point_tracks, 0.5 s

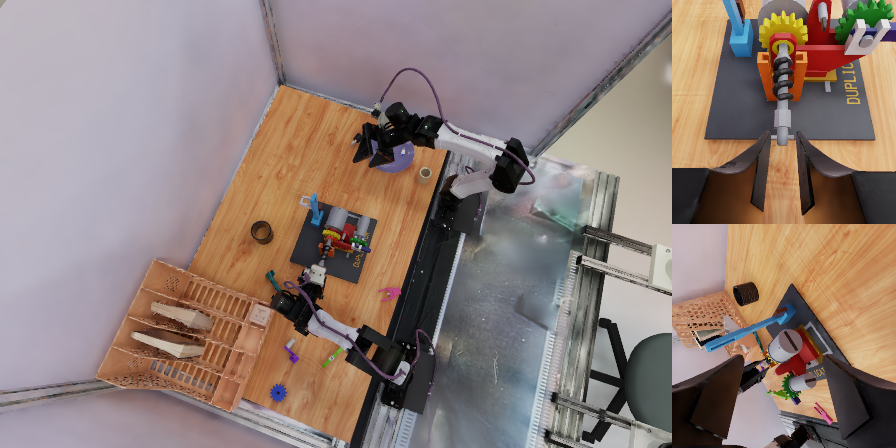R 90 -206 1279, -78 21 59, 61 6 79, 83. L -56 153 1278, 29 -75 59, 95 30 -9, 22. Camera 1349, 0 -30 -95
0: (396.4, 148.0, 1.208)
1: (354.7, 157.0, 1.238)
2: (372.7, 163.0, 1.319)
10: (306.0, 304.1, 1.207)
11: (324.7, 273.6, 1.277)
12: (312.4, 269.6, 1.280)

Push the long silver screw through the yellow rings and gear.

0: (396.8, 148.2, 1.206)
1: (354.7, 157.2, 1.231)
2: (371.9, 163.3, 1.315)
10: (306.1, 304.2, 1.207)
11: (321.5, 272.6, 1.278)
12: (315.6, 270.7, 1.279)
